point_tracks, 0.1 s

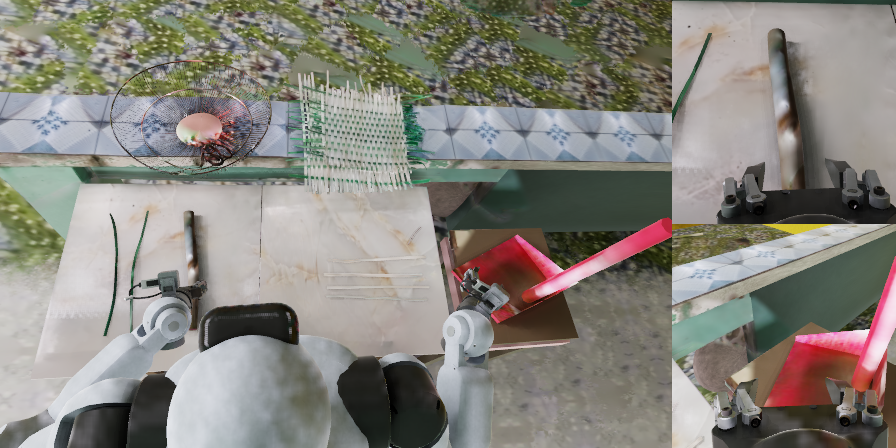R 411 142 1083, 48 -28 83, 75 62 -23, 71. L -415 167 1153, -18 -13 98, 98 -11 16, 63. Camera 1217, 10 -45 -89
0: (481.4, 296.4, 0.983)
1: (475.7, 266.2, 1.093)
2: (504.2, 288.2, 1.072)
10: (181.9, 295.6, 1.036)
11: (205.1, 280.8, 1.159)
12: (174.8, 284.6, 1.146)

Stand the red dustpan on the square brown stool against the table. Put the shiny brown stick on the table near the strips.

0: (487.6, 291.8, 0.988)
1: (485.4, 263.5, 1.097)
2: (511.9, 287.6, 1.073)
10: (181.5, 296.0, 1.036)
11: (204.4, 281.2, 1.159)
12: (174.6, 285.0, 1.146)
